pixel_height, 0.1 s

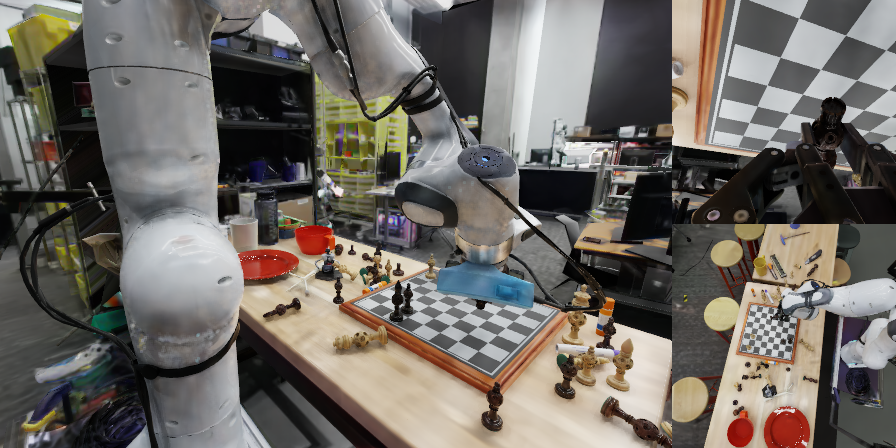R 296 301 606, 29 82 50, -87 1 49, 25. Camera 391, 0 24 97, 100 0 0

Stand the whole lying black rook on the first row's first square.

R482296089500500502476
